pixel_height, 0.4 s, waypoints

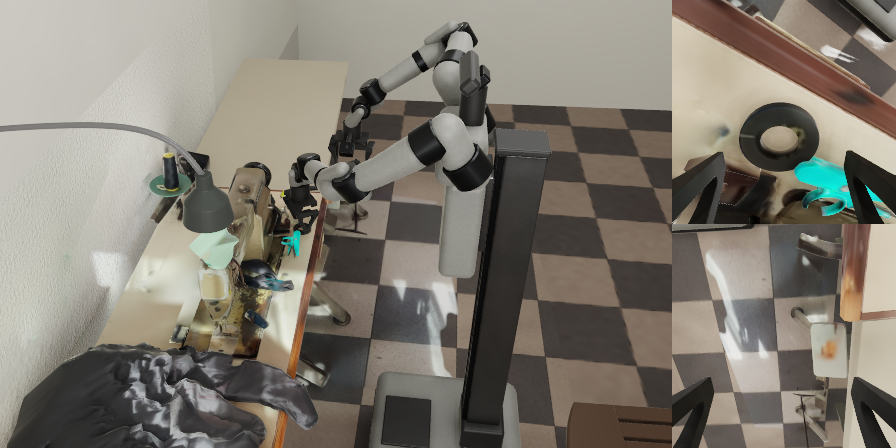R 48 1116 1973, 0 100 0, -98 0 19, 89. L -102 1205 1771, 1 100 -1, 43 -1 -90, 75. Camera 1237, 0 56 83, 100 0 0

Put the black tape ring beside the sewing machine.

R351162122500500500499 L302227013502501501501
